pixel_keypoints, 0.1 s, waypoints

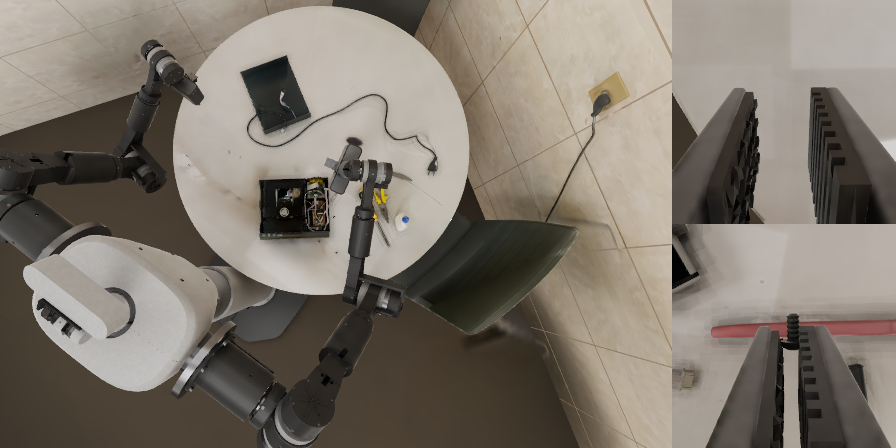R 11 -179 1278, -13 -15 98, 40 -91 -9, 5. L -476 -415 1301, -1 11 99, 80 59 -5, 15. Camera 1338, 0 -12 -99

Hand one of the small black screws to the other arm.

R501411503493414501495408502 L342286499359314500353308499
